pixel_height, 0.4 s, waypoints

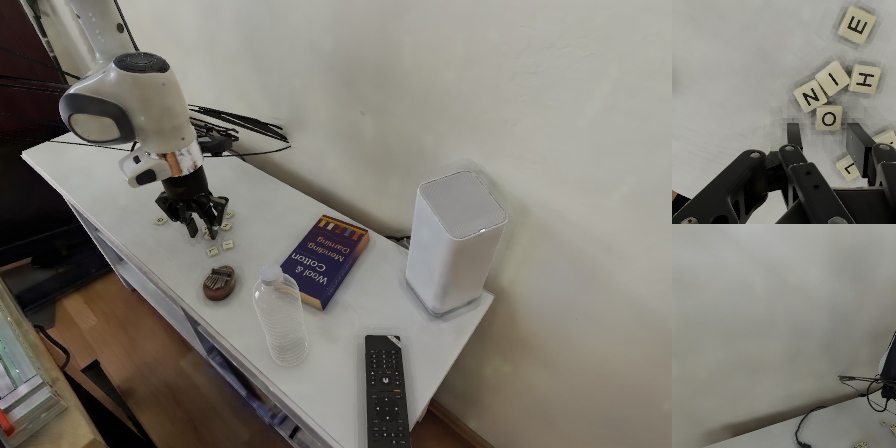R -287 539 542, -2 100 0, 99 2 -14, 35. Camera 563, -2 70 72, 100 3 0

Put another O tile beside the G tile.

R208234015499503498499
